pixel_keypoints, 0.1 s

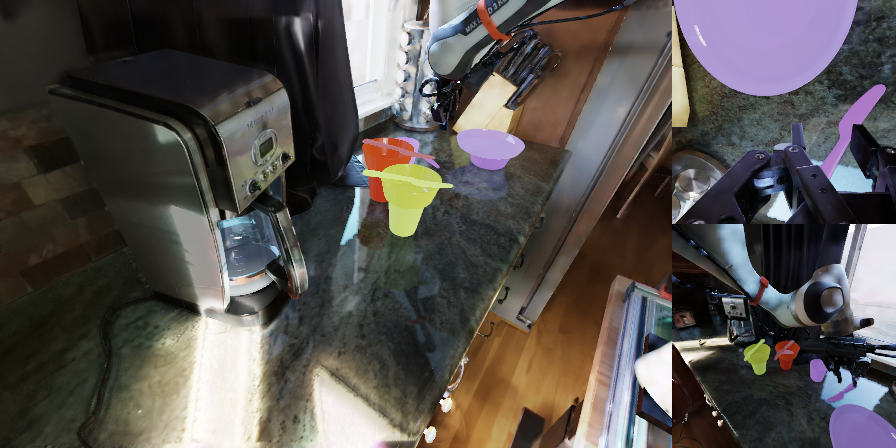R 313 -289 912, 25 56 79, -61 72 -32, 40. Camera 450, 1 -80 -61

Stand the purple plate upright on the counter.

R630304438632345453620372452
